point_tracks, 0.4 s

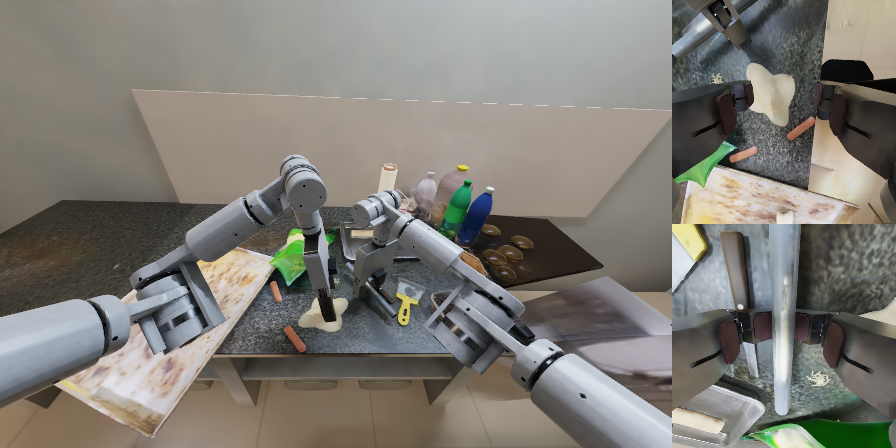R 123 280 913, -6 78 63, -84 30 -45, 4. L -18 246 731, 14 79 60, 1 60 -80, 102. Base. Camera 764, 4 -80 -60
0: (371.5, 275.0, 0.838)
1: (369.0, 292.8, 0.919)
2: (364.3, 295.4, 0.908)
10: (323.7, 276.4, 0.659)
11: (330.0, 318.7, 0.682)
12: (330.5, 285.3, 0.779)
base: (0.000, 0.000, 0.000)

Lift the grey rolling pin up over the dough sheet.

0: (371.8, 270.3, 0.815)
1: (369.2, 288.9, 0.896)
2: (364.4, 291.7, 0.885)
10: (317.6, 276.0, 0.656)
11: (329.4, 317.9, 0.677)
12: (330.1, 284.4, 0.774)
base: (0.000, 0.000, -0.002)
